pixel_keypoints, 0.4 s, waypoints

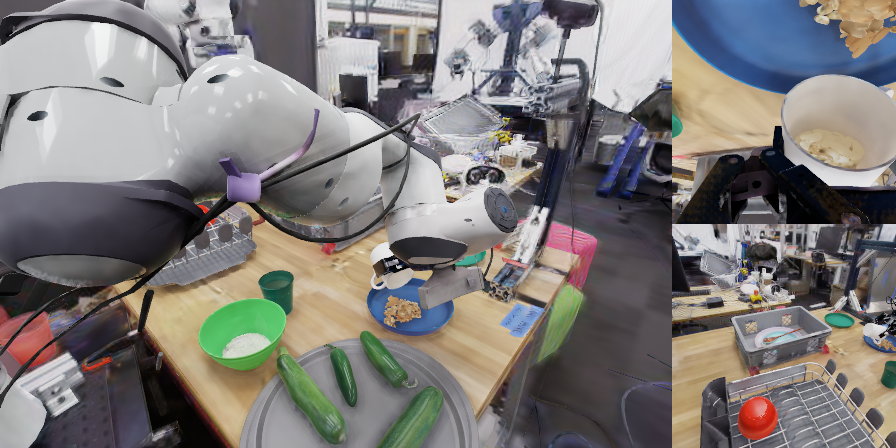R 128 101 774, -29 36 89, -90 21 -38, 71. Camera 502, -5 -90 -43

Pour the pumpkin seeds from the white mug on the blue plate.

R593565476571559477551568496
